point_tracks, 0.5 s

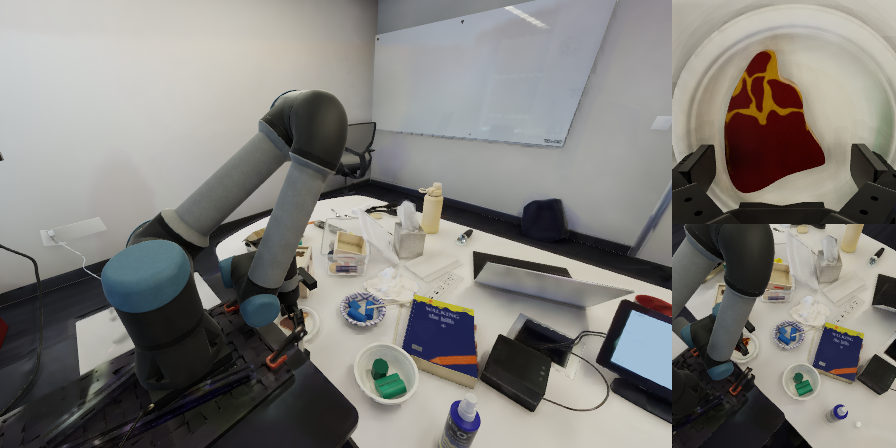R -142 310 814, 2 89 45, 60 35 -72, 85. Camera 663, -2 -89 -45
0: (287.0, 293.0, 0.760)
1: (283.4, 312.5, 0.852)
2: (299.0, 333.4, 0.776)

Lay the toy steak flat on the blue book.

0: (287.7, 293.8, 0.761)
1: (287.6, 317.6, 0.835)
2: (295.7, 328.7, 0.795)
